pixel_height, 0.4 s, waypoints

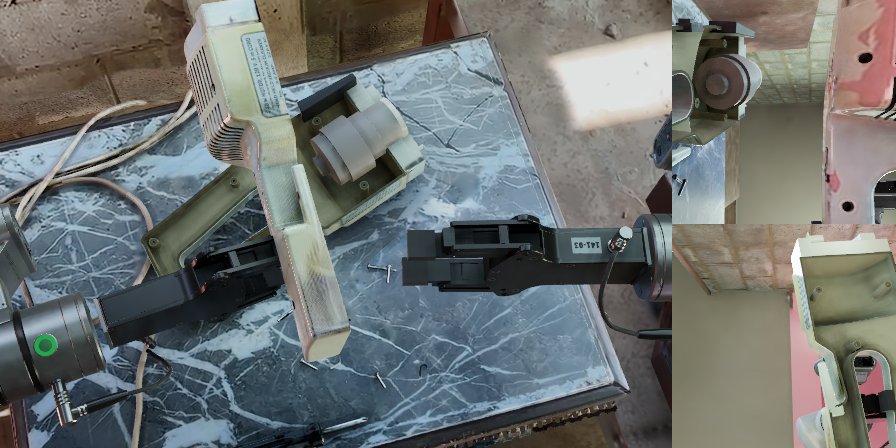R 57 567 205, -100 0 -1, 0 100 0, 44. L -32 634 228, 92 12 37, 11 -99 4, 33. Camera 790, 0 93 38, 100 0 0

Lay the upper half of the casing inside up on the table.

R373254223500501500501 L303273161490500482482
